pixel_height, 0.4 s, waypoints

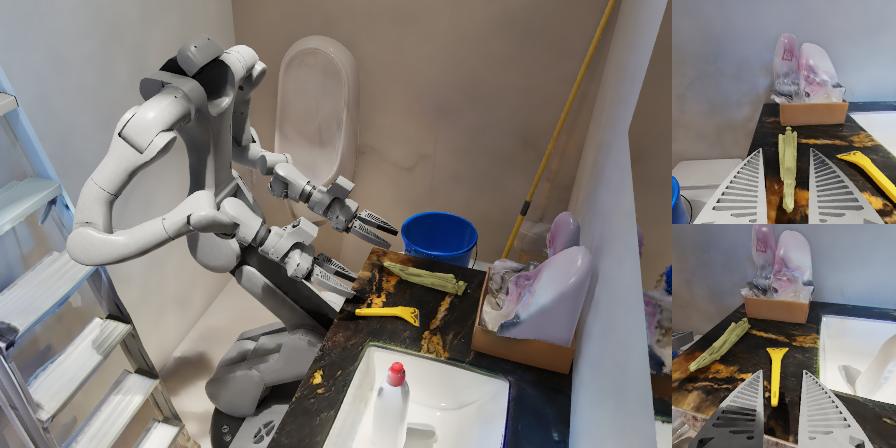R 33 953 1125, 84 54 -9, -11 0 -99, 49. L 145 948 1318, 87 34 -35, -37 0 -93, 57. Camera 1063, 0 56 83, 100 0 0

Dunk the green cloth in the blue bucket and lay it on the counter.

done
